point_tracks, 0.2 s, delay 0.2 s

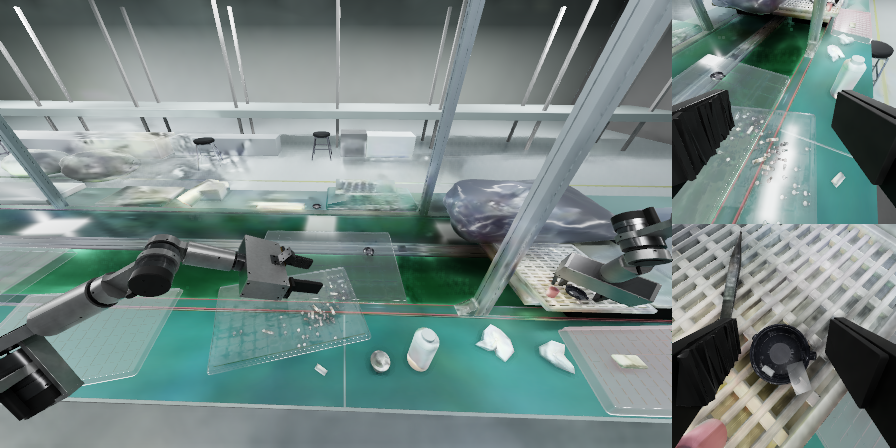R 685 180 641, 45 41 80, 69 41 -60, 65. L -62 123 553, 79 27 54, 34 53 -77, 72. Base. Camera 639, 0 -83 -56
0: (600.5, 279.0, 0.545)
1: (561.0, 279.9, 0.666)
2: (601.3, 297.3, 0.615)
10: (262.4, 266.2, 0.488)
11: (315.6, 289.1, 0.518)
12: (305.8, 262.3, 0.589)
base: (0.000, 0.000, 0.000)

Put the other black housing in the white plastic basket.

0: (604.5, 276.1, 0.537)
1: (564.0, 277.8, 0.658)
2: (604.8, 295.2, 0.607)
10: (262.4, 266.3, 0.489)
11: (315.7, 289.1, 0.518)
12: (305.8, 262.3, 0.589)
